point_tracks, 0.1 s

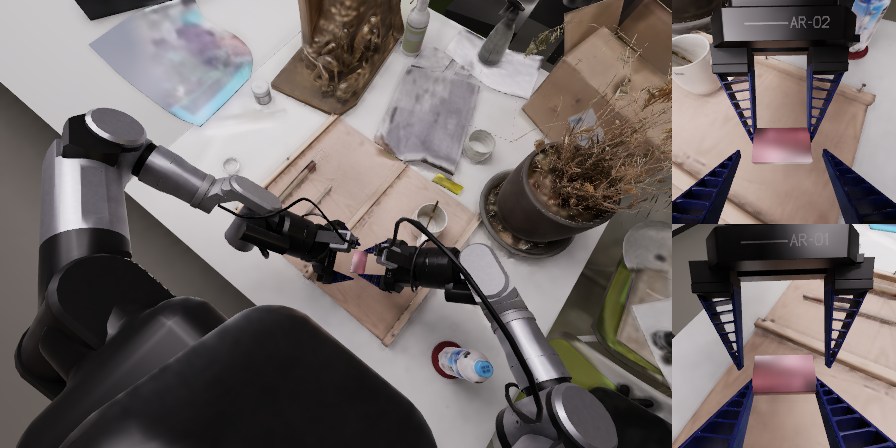R 69 98 789, -80 2 60, 21 -93 31, 58. L 45 91 788, 77 36 53, -22 93 -31, 86. Camera 879, 0 -32 -95
0: (408.9, 266.1, 0.717)
1: (360.8, 278.6, 0.777)
2: (366.5, 248.4, 0.802)
10: (315.3, 245.1, 0.724)
11: (349.8, 281.7, 0.771)
12: (358.3, 240.6, 0.804)

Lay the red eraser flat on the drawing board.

0: (407.8, 267.1, 0.724)
1: (361.7, 269.7, 0.792)
2: (365.0, 255.7, 0.803)
10: (312.7, 244.5, 0.721)
11: (347.7, 281.2, 0.768)
12: (356.0, 239.6, 0.801)
